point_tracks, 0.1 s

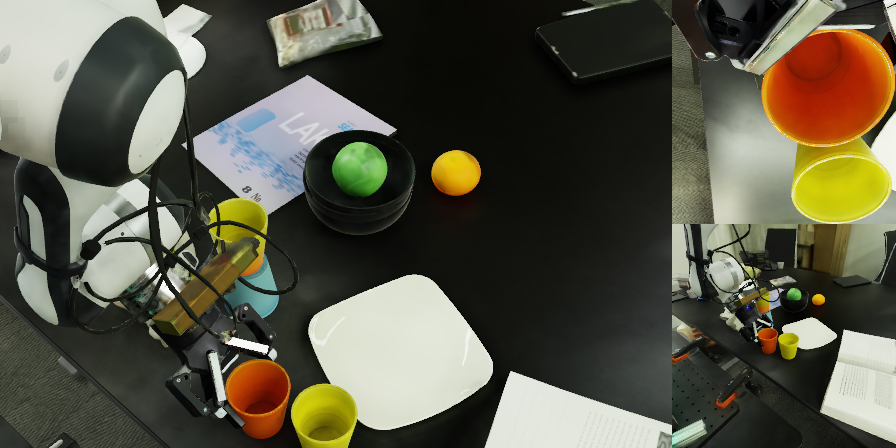R -93 217 1026, 63 75 19, 57 -62 54, 73. Camera 958, 0 -67 -74
0: (195.2, 329.5, 1.003)
1: (236.0, 429.1, 1.001)
2: (283.2, 373.7, 1.051)

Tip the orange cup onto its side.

0: (196.4, 317.4, 0.964)
1: (237.4, 407.1, 0.996)
2: (264.1, 374.8, 1.026)
